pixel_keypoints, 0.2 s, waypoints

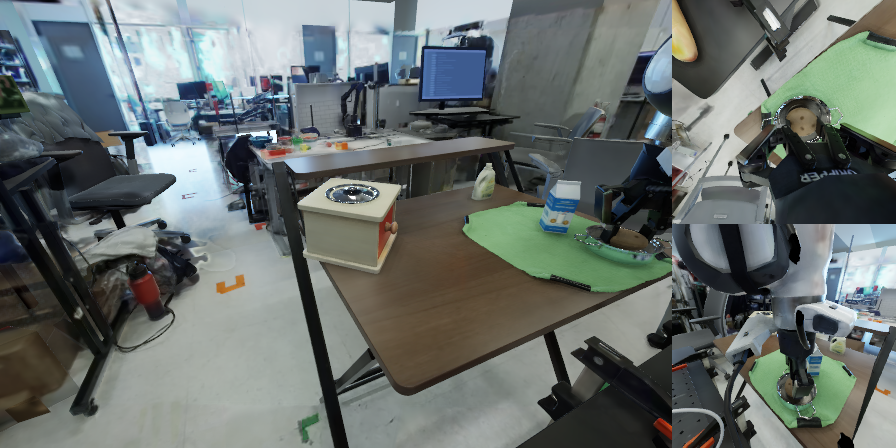R 506 25 475, 3 86 51, -95 -13 27, 45. Camera 288, -3 -89 -46

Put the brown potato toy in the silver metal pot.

R824432513793529523775526501
